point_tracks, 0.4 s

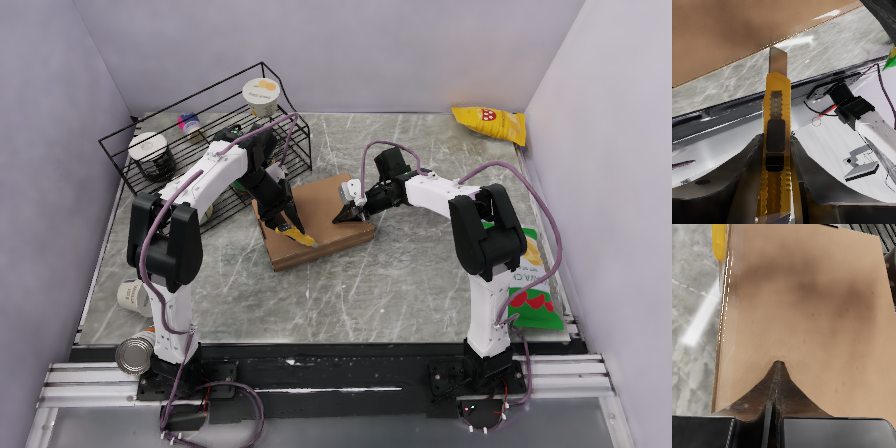R 0 -9 1033, -92 35 18, -31 -92 22, 0. L -88 14 938, 52 60 62, 84 -50 -22, 22. Camera 963, 2 -51 -86
0: (382.8, 201.9, 1.012)
1: (337.4, 223.9, 1.031)
2: (334.7, 216.2, 1.035)
10: (261.7, 195.2, 0.864)
11: (303.8, 225.3, 0.934)
12: (287.9, 235.0, 0.943)

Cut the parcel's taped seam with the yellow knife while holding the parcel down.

0: (383.6, 204.1, 1.017)
1: (338.9, 226.4, 1.041)
2: (336.4, 218.8, 1.046)
10: (261.6, 192.2, 0.867)
11: (299.4, 224.7, 0.940)
12: (291.9, 229.2, 0.944)
